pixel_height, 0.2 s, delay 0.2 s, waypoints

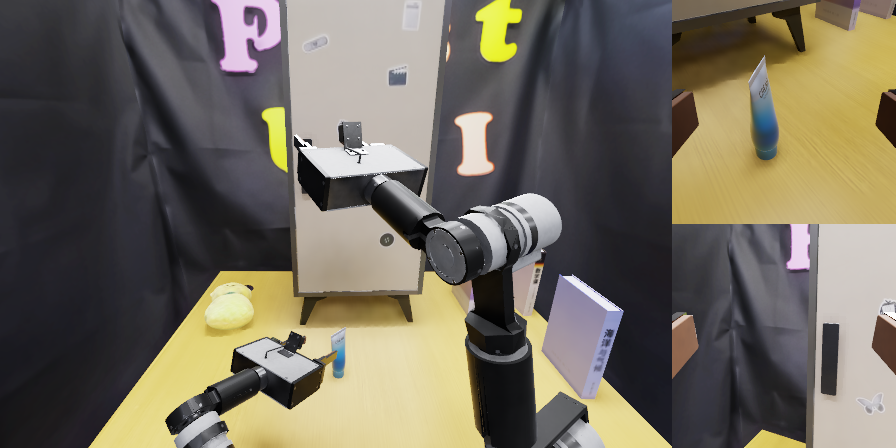R -20 44 516, -43 -26 87, 90 0 44, 74. L -41 469 549, 53 31 79, 83 0 -55, 74. Base. Camera 654, 0 33 94, 100 0 0

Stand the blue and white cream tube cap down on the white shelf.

R323142611499501499500 L317348186500500500500 B519509496
